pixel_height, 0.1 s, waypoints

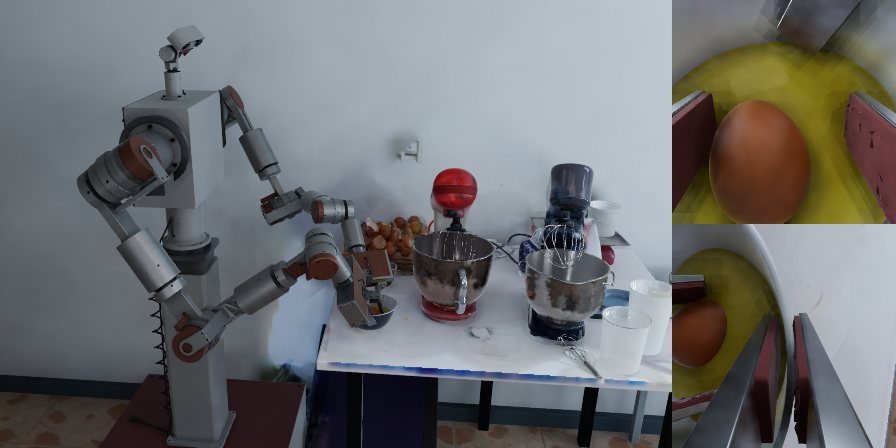R 86 790 1477, 42 84 34, 1 37 -93, 5. L 88 796 1535, 19 67 -72, -97 1 -25, 55. Camera 886, 0 34 94, 100 0 0

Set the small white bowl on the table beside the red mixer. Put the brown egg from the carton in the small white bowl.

R371319096501500499495 L370310089501500501499
